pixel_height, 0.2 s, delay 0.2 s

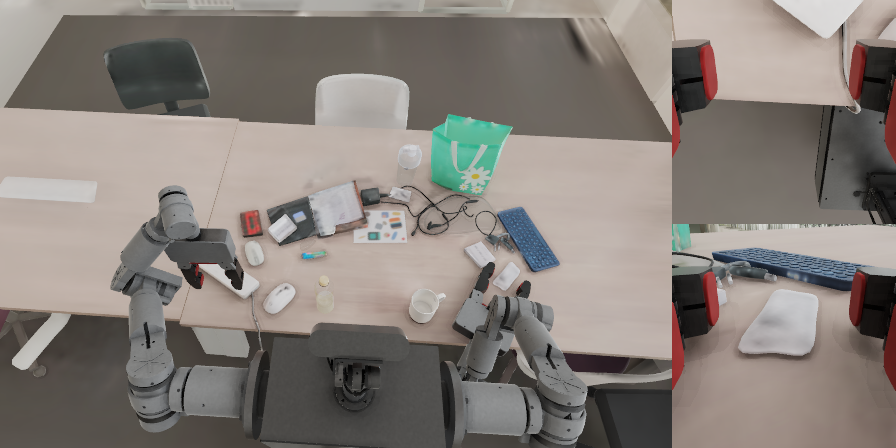R 599 1334 621, 55 14 82, 83 1 -56, 106. L -379 1203 545, -1 100 -2, 100 1 -7, 106. Camera 1364, 0 84 54, 100 0 0

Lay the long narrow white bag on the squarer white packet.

R507277028500503499500 L219282161500500500500
